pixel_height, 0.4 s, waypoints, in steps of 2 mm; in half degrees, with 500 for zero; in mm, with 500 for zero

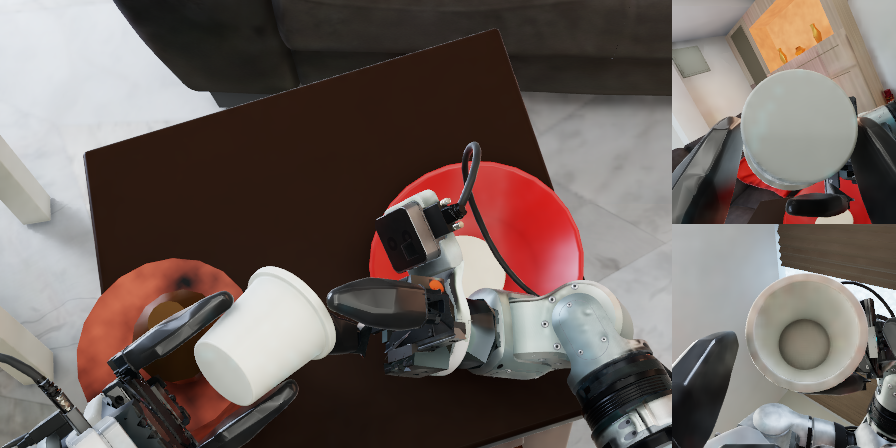R -84 651 238, -82 -57 -7, -58 81 9, 78. L -119 630 208, 84 -32 45, 55 46 -70, 55. Camera 1607, -9 90 42, 99 10 0

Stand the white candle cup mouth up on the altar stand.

R288321483500500501449 L248351489500500500460
